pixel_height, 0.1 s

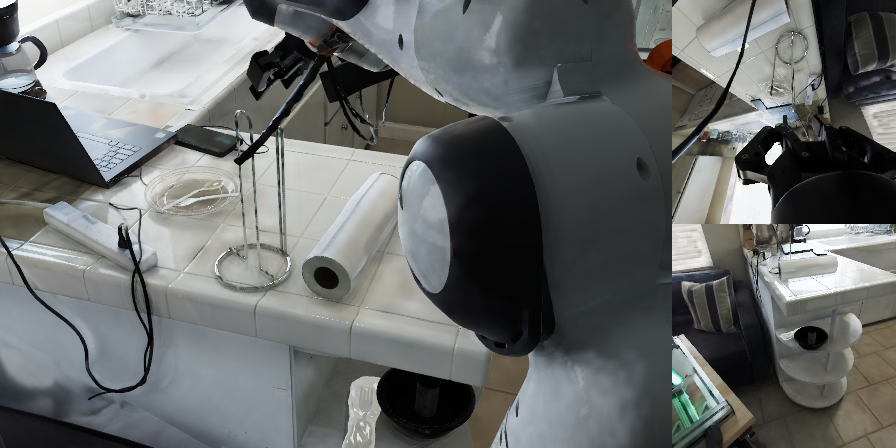R -86 373 914, -48 74 47, -70 1 -71, 48. Camera 1037, 0 55 84, 100 0 0

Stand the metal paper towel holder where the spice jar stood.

R275085665499500500499
